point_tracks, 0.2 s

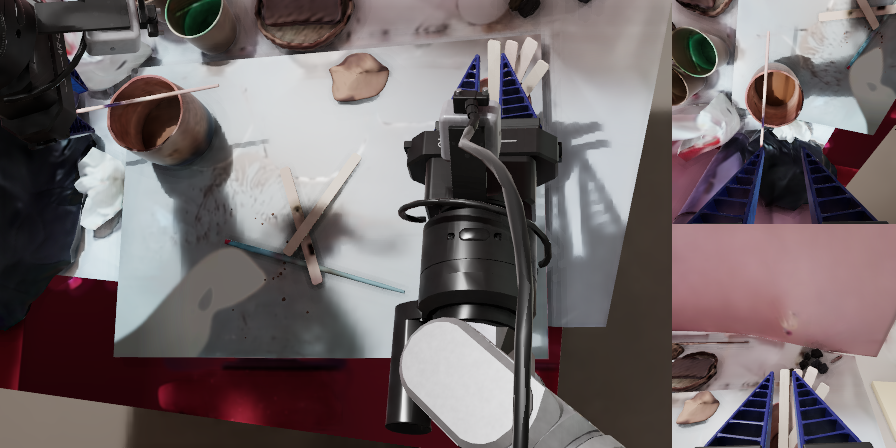R 133 -137 761, 9 -92 37, 97 -1 -25, 20. L -232 -107 810, 25 18 95, 21 95 -23, 40. Camera 859, -25 -18 -95
0: (486.7, 191.2, 0.716)
1: (466.6, 66.0, 0.766)
2: (514.0, 63.6, 0.756)
10: (4.4, 61.7, 0.695)
11: (88.6, 137.7, 0.803)
12: (78.9, 78.1, 0.817)

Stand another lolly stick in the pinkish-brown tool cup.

0: (485.4, 198.5, 0.700)
1: (448.4, 74.2, 0.758)
2: (531.9, 70.0, 0.740)
10: (5.0, 61.7, 0.695)
11: (88.8, 138.0, 0.803)
12: (79.2, 78.1, 0.817)
